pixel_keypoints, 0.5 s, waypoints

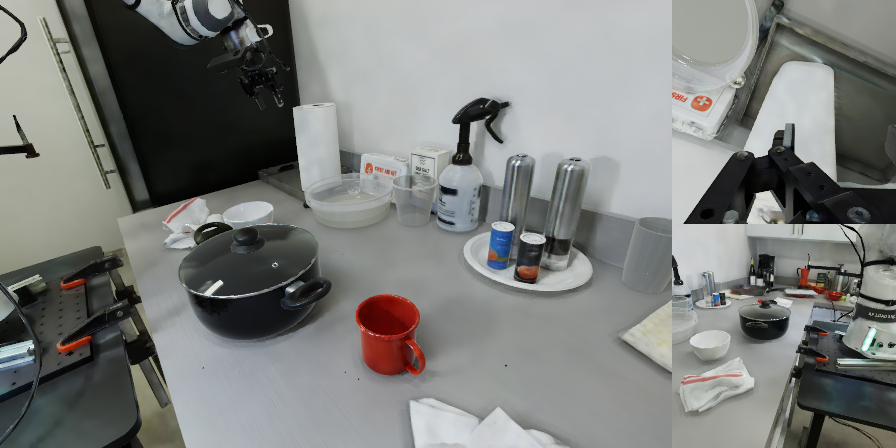R -192 -352 993, 33 74 58, -83 -6 55, 68. Camera 409, -9 -90 -44

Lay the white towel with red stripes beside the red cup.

R367307479403361462381373467
